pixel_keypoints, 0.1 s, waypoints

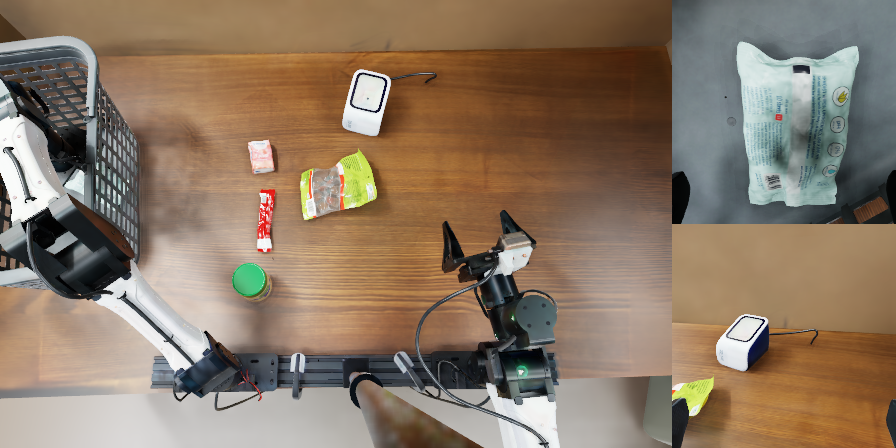R 246 1 734, -19 -92 33, 98 -18 8, 104. L -518 -100 854, -17 21 96, 45 -85 27, 97. Camera 893, 0 -30 -95

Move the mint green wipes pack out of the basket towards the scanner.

R662600499606510499673491499 L221395507267393507232466505
